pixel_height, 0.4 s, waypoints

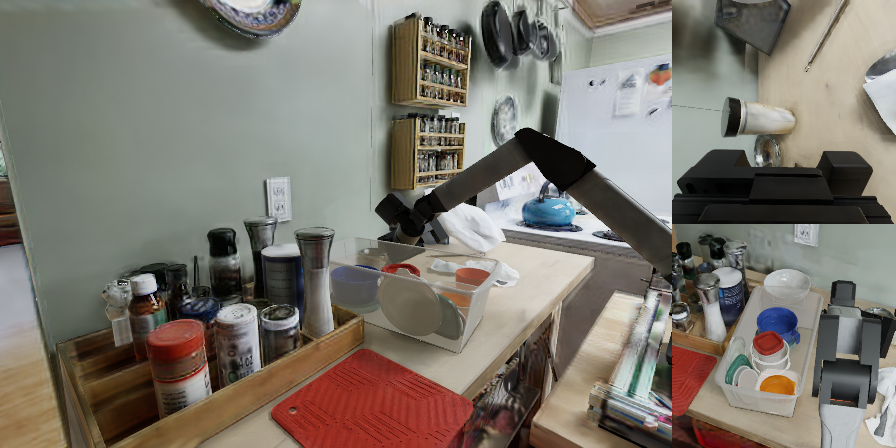R 129 287 878, -2 57 82, 40 76 -52, 36. Camera 312, 0 21 98, 100 2 0

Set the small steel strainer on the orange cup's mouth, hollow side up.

R383257027501499502501
